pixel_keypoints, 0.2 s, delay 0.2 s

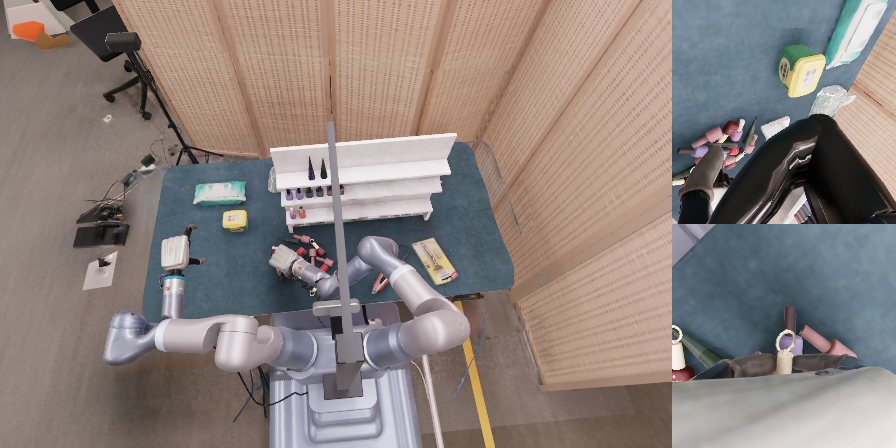R -183 167 1304, -9 59 80, -85 -46 24, 11, tips -9 96 109, -30 111 138, -36 77 107, -45 70 82, -59 66 69. L -453 66 1176, 43 -21 88, -26 -96 -11, 98, tips 2 68 139, 12 151 147, 21 79 91, 37 76 80, 50 77 62. Camera 1289, 0 -46 -89

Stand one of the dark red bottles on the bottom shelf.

R476524475466551474462545471t500500500i500500500
